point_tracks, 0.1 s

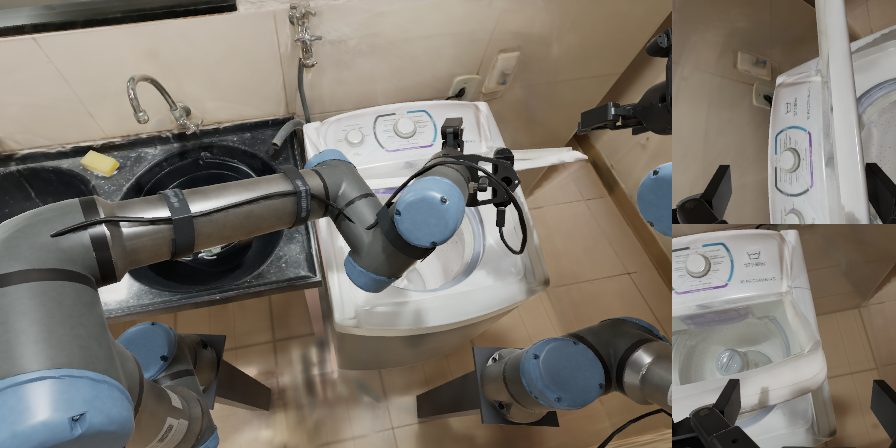R 465 -163 647, 0 -1 100, 100 1 0, 88. L 224 -125 692, 39 -38 84, 11 93 36, 88. Camera 925, -1 -48 -87
0: (666.9, 108.3, 0.527)
1: (574.5, 129.0, 0.647)
2: (637.1, 129.6, 0.647)
10: (448.4, 173.3, 0.591)
11: (457.3, 184.3, 0.712)
12: (457.6, 126.5, 0.673)

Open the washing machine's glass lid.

10: (447.0, 162.3, 0.588)
11: (456.3, 176.8, 0.708)
12: (455.9, 118.1, 0.672)
